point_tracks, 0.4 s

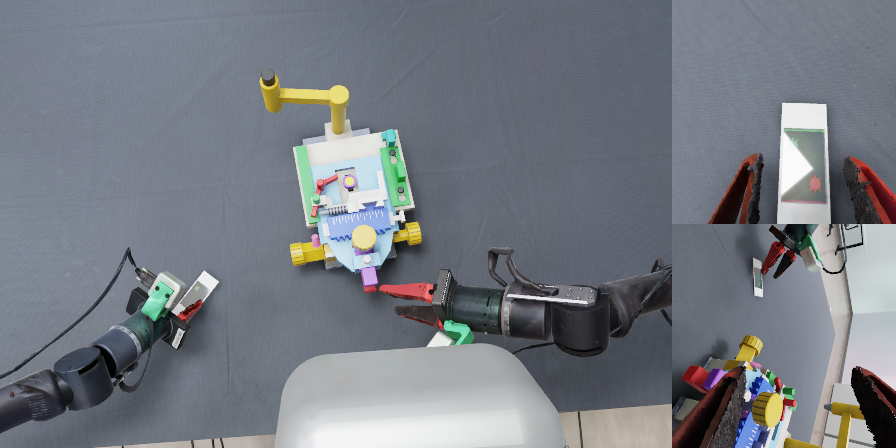R 86 100 794, -88 -4 47, -37 -55 -75, 55. L -255 125 996, 39 -36 85, 82 56 -14, 46. Camera 1035, 0 -26 -97
0: (489.0, 307.5, 0.738)
1: (407.6, 310.2, 0.822)
2: (391.4, 285.0, 0.766)
10: (137.2, 334.9, 0.894)
11: (200.6, 309.2, 0.991)
12: (170.1, 286.8, 1.000)

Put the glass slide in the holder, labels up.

0: (488.9, 307.5, 0.738)
1: (407.6, 310.3, 0.822)
2: (391.2, 284.9, 0.766)
10: (145.9, 330.3, 0.910)
11: (207.9, 304.8, 1.005)
12: (178.6, 283.0, 1.015)
